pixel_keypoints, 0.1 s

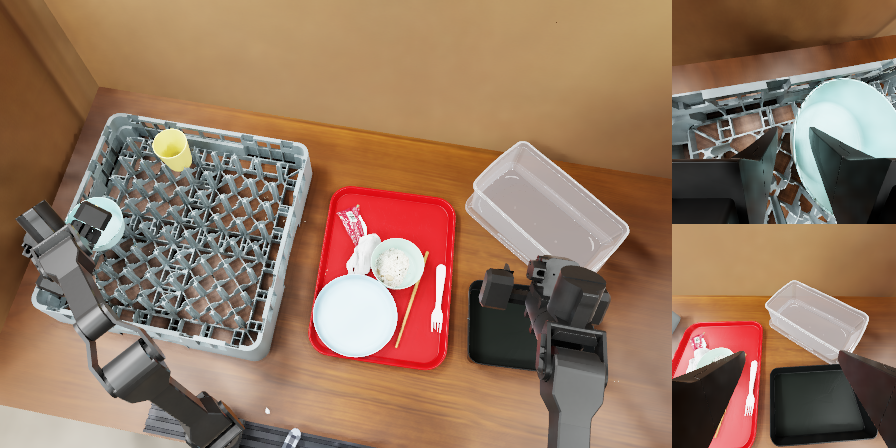R 334 85 881, 13 -43 89, 98 16 -7, 86. L -540 44 1091, -38 -6 92, 45 -89 12, 29. Camera 1158, 0 -39 -92

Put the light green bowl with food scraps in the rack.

R712637500664566500729582500 L238538491248515492237543492
